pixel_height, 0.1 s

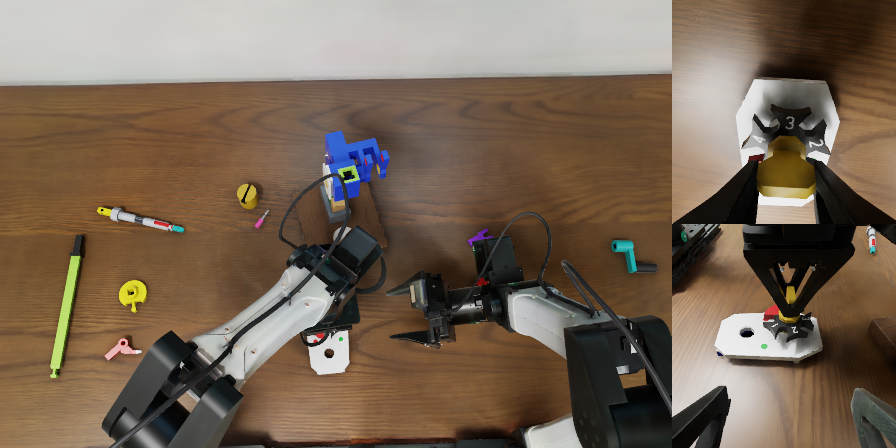R 101 853 183, -92 38 -4, -5 -1 100, 69. L -15 866 178, 0 100 0, 99 0 14, 29. Camera 932, 0 93 38, 100 0 0

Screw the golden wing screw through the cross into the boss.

R395314079500500500501 L325319065499552501471
